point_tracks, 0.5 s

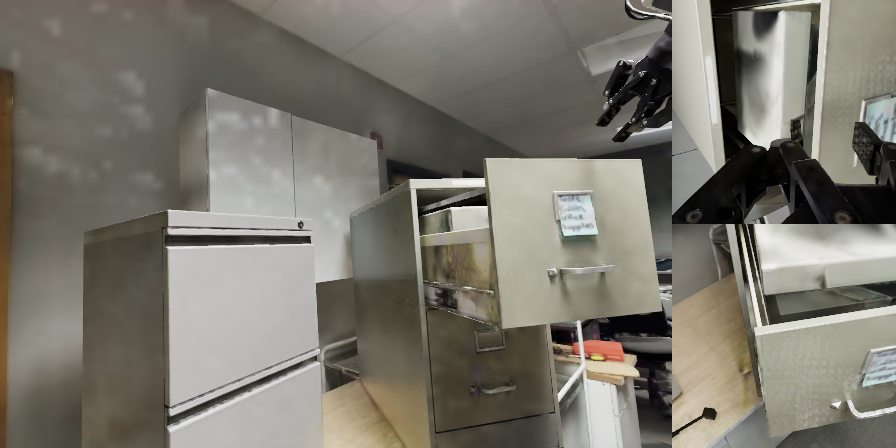R 492 -170 582, -13 64 75, 14 76 -63, 44. Camera 591, -5 -100 8
0: (674.3, 59.2, 0.492)
1: (601.1, 118.2, 0.603)
2: (625.2, 139.0, 0.562)

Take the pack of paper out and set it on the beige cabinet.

0: (574.9, 105.9, 0.659)
1: (541.4, 155.9, 0.752)
2: (562.7, 167.5, 0.701)
